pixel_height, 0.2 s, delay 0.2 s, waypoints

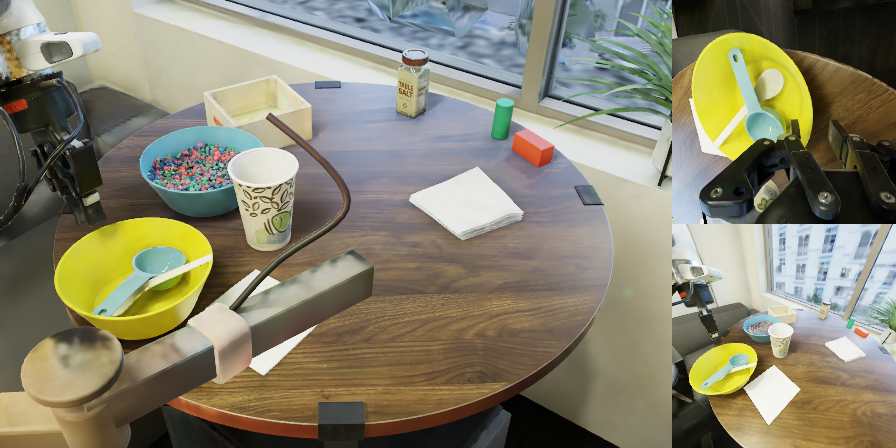R -296 495 664, 29 91 -28, -66 41 63, 34. Camera 583, 0 61 79, 100 0 0

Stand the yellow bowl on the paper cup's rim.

R099244053500500500487
